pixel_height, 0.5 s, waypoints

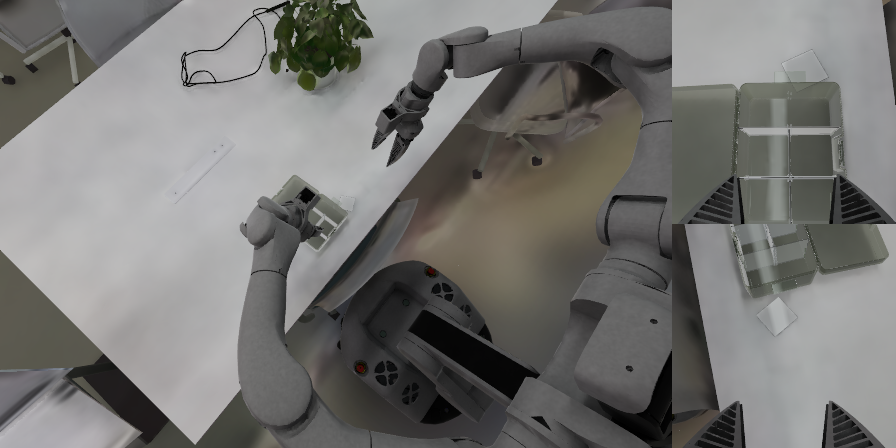R 141 917 494, -25 95 -18, -59 0 81, 60. L -73 980 302, 20 94 27, 78 2 -63, 68. Camera 1093, 0 96 29, 100 0 0

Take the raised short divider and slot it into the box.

R383154176500500500501 L310223112499500499504
